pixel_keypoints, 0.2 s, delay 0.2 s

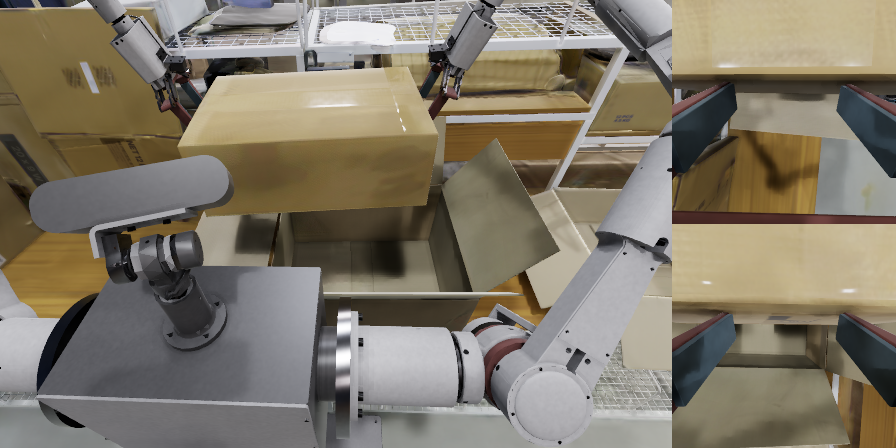R 190 -251 737, -33 60 72, -3 -77 63, 74. L -295 -231 742, 38 58 72, 3 77 -64, 73. Base. Head 18 45. Camera 981, -3 -71 -70

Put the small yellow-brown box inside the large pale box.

R621244500593343503584308497 L322264500358358503368323497 B497480495 E500500
